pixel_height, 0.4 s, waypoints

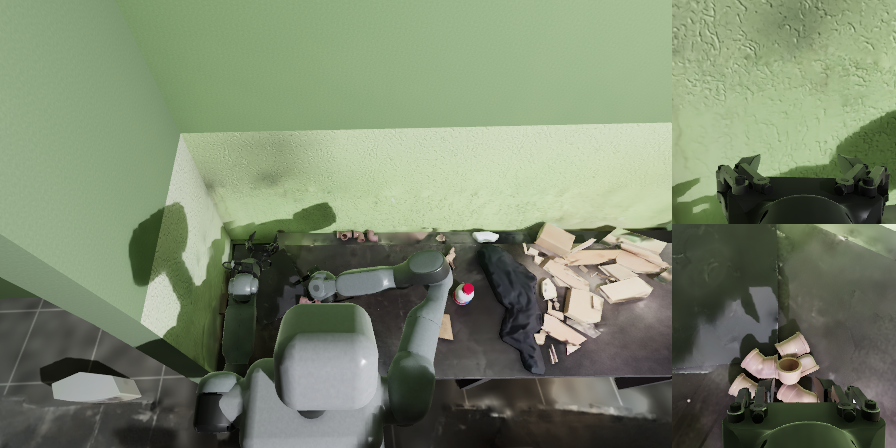R -69 1379 522, -12 96 26, 88 -2 48, 47. L -279 1259 735, 11 28 95, 99 1 -12, 89. Camera 1479, 0 85 53, 100 -1 0

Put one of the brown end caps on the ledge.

R316295100500500500501
